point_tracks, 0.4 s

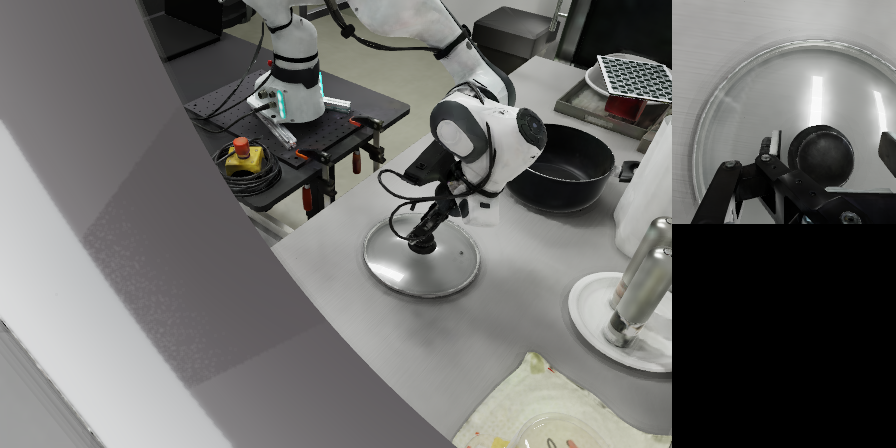R 171 10 1062, -40 46 79, 57 -56 61, 73. Camera 783, 0 -75 -67
0: (452.3, 200.0, 0.967)
1: (407.9, 242.0, 1.034)
2: (429.1, 216.7, 1.090)

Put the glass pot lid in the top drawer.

0: (455.6, 209.0, 0.974)
1: (412.0, 250.6, 1.041)
2: (433.2, 225.8, 1.097)
